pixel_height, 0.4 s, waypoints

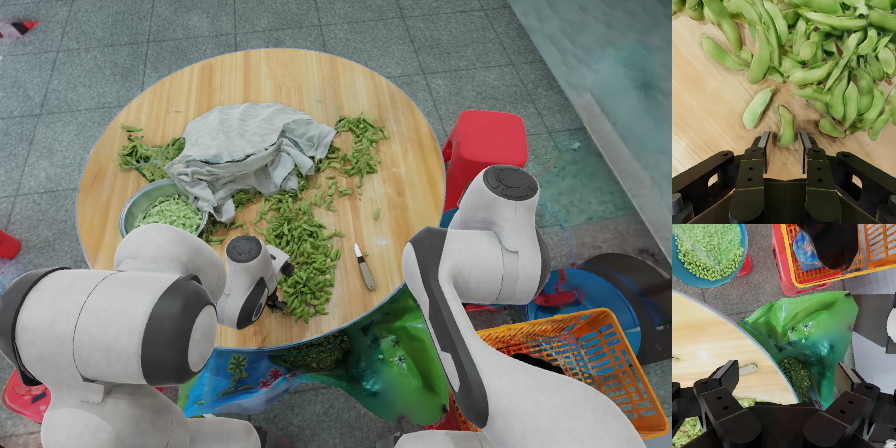R 217 759 311, -1 100 0, -4 0 -100, 85. L -186 1043 358, -1 100 0, 84 1 -54, 26. Camera 1063, -1 87 50, 100 1 0

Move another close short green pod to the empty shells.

R449279304 L269304021500499499489
